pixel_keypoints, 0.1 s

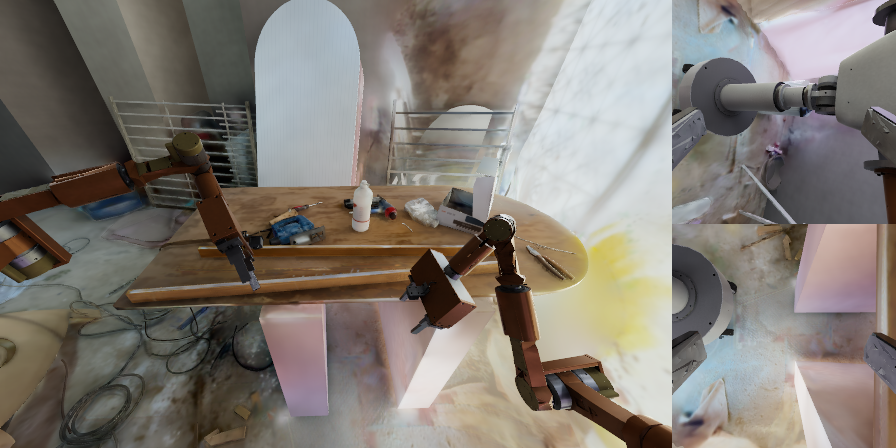R 187 224 577, -44 76 49, -5 -56 83, 84. L -165 107 437, 50 82 -28, 14 -40 -91, 84. Base. Camera 614, 1 -82 -57

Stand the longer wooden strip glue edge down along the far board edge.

R605587499581661500568607500 L392506500 B509504501
